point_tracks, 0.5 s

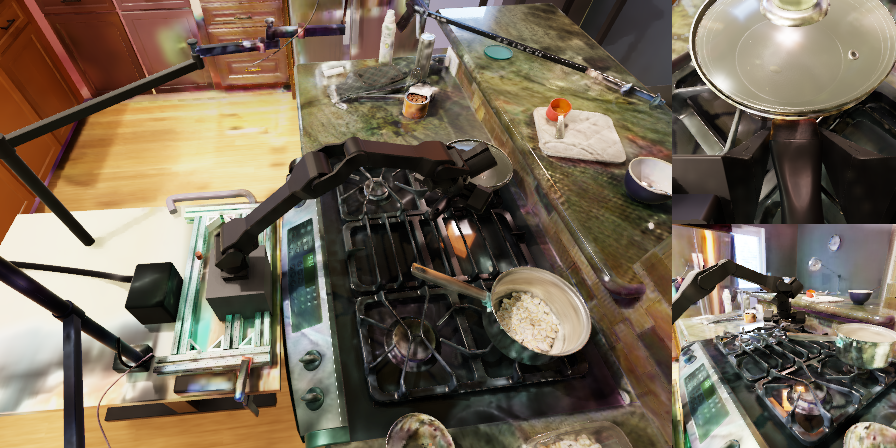R 312 -87 979, 39 8 92, 78 49 -38, 36. Camera 1019, 0 -60 -80
0: (449.2, 182.4, 0.869)
1: (444.8, 186.1, 0.990)
2: (464.1, 195.8, 0.968)

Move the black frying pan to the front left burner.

0: (448.5, 177.4, 0.851)
1: (450.7, 184.2, 0.965)
2: (457.7, 187.7, 0.957)
